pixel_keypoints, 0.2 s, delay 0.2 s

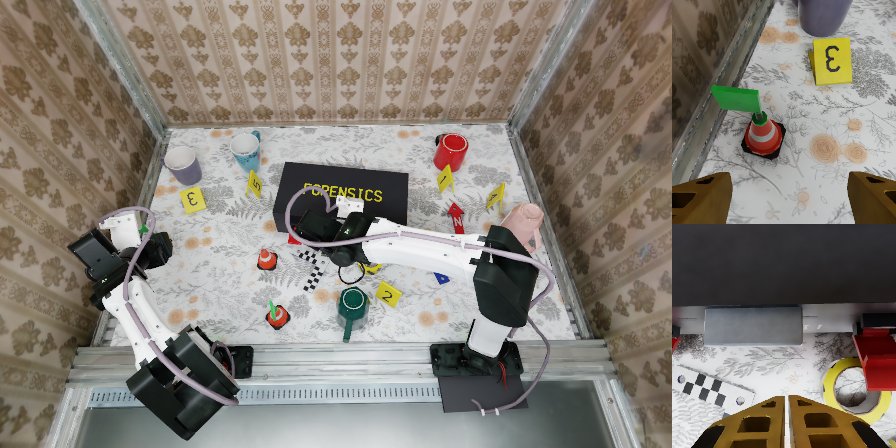R 22 35 872, 5 -9 99, 99 12 -4, 0. L -432 43 856, -16 -34 93, 96 -26 7, 56. Camera 901, -1 -51 -86

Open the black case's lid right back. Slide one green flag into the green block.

R497531507489512506515517503 L288576505322526499284538494
